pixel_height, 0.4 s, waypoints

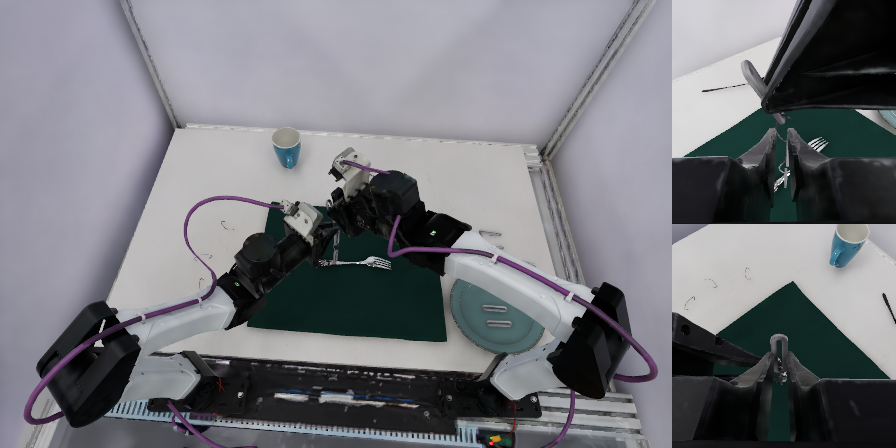R 5 661 465, -67 38 64, 69 -1 73, 12. L -2 710 455, 69 2 73, 73 0 -69, 11. Camera 930, 1 84 55, 100 -1 0

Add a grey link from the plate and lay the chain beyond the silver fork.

R336212264499500499493 L325233219500501500499
